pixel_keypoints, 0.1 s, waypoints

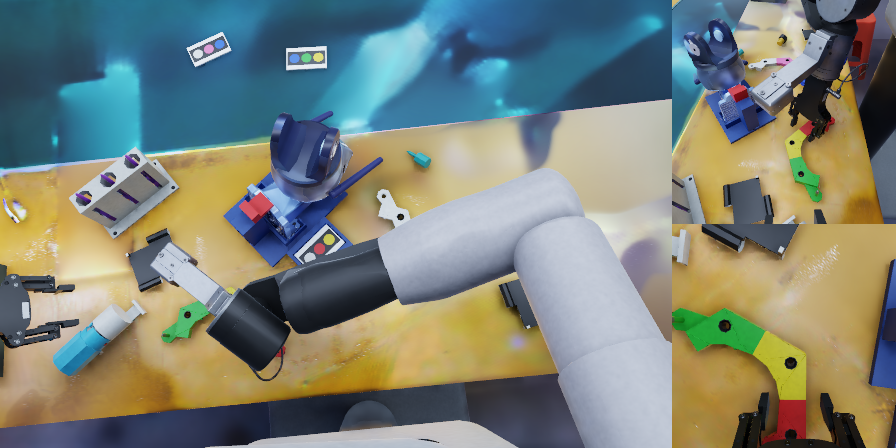R -139 134 828, -15 9 98, 62 -77 17, 48. L -360 109 695, 75 0 66, 21 95 -24, 40. Camera 854, -6 -25 -97

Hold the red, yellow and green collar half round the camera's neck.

R412637506398656505427600506 L130638499232659499228588500
